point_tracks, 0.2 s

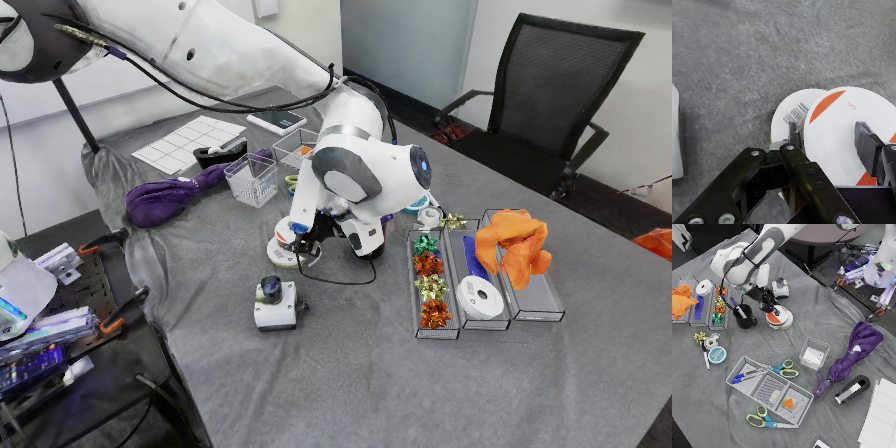R -90 29 788, -64 33 70, 14 -84 53, 45. Camera 621, -5 -73 -68
0: (328.8, 218.5, 0.704)
1: (290.6, 251.0, 0.771)
2: (296.8, 224.9, 0.805)

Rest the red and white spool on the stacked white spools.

0: (328.7, 218.4, 0.704)
1: (290.0, 253.5, 0.768)
2: (297.3, 222.4, 0.808)
